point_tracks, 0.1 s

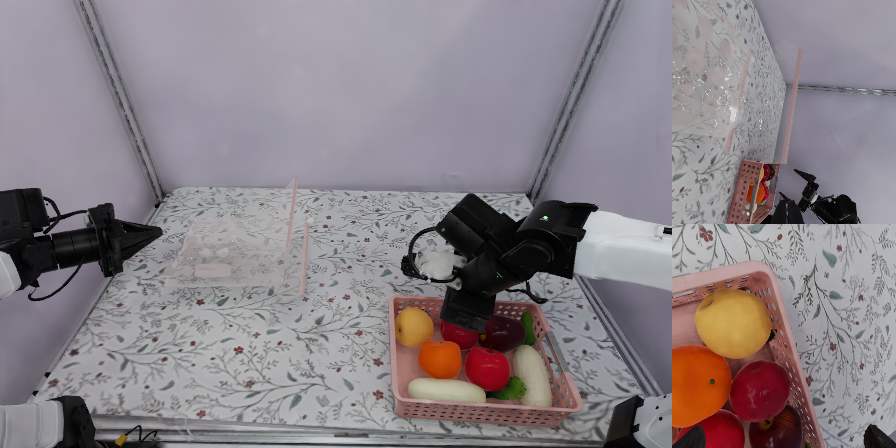R 204 120 636, -10 39 92, 33 -86 40, 88. L -323 15 653, 76 -20 61, 17 -85 -49, 0. Camera 668, -1 -76 -64
0: (487.3, 274.9, 0.526)
1: (447.6, 323.3, 0.614)
2: (460.1, 265.0, 0.657)
10: (73.5, 248.5, 0.580)
11: (154.2, 227.6, 0.648)
12: (155.0, 237.1, 0.658)

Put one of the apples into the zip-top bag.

0: (510.4, 287.3, 0.516)
1: (477.8, 346.8, 0.589)
2: (469.5, 283.8, 0.647)
10: (73.5, 248.6, 0.580)
11: (154.2, 227.6, 0.648)
12: (155.0, 237.1, 0.658)
